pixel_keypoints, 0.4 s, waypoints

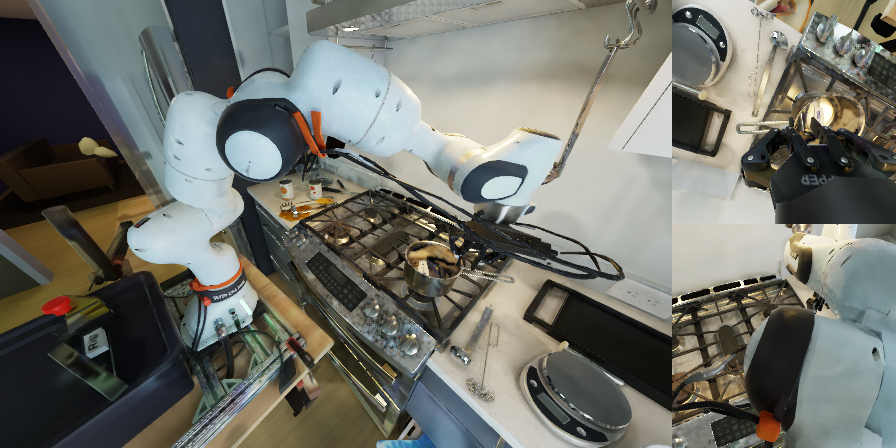R 362 110 586, 0 79 61, -90 -27 35, 35. Camera 639, -3 -81 -58

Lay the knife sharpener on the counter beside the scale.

R607493638608543620586538611
